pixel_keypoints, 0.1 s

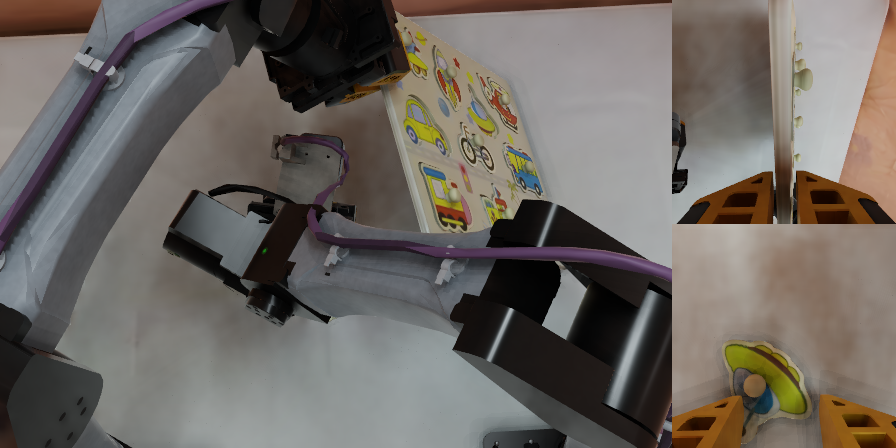R -22 -13 827, 13 -34 93, 99 13 -10, 35. L 36 -121 638, 53 13 84, 81 -36 -46, 7. Camera 810, 0 -31 -95

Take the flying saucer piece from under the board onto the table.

R449534496445462495493472498 L459198500556265502534283498
